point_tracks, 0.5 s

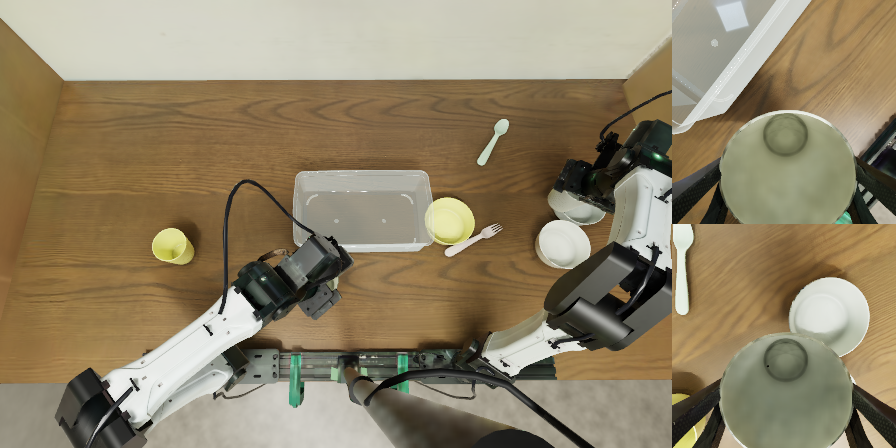R 519 -73 822, 15 2 99, 89 43 -15, 75. L -35 119 781, 28 9 96, 63 73 -25, 75. Camera 911, 0 -32 -95
0: (607.2, 183.3, 0.703)
1: (555.1, 181.0, 0.829)
2: (598.5, 199.5, 0.815)
10: (297.1, 286.1, 0.667)
11: (333.7, 300.3, 0.770)
12: (304.8, 264.5, 0.793)

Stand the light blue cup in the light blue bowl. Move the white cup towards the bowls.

0: (640.4, 180.5, 0.710)
1: (589.8, 177.8, 0.834)
2: (625.5, 195.7, 0.821)
10: (301.2, 293.2, 0.676)
11: (333.0, 304.0, 0.782)
12: (309.0, 274.3, 0.802)
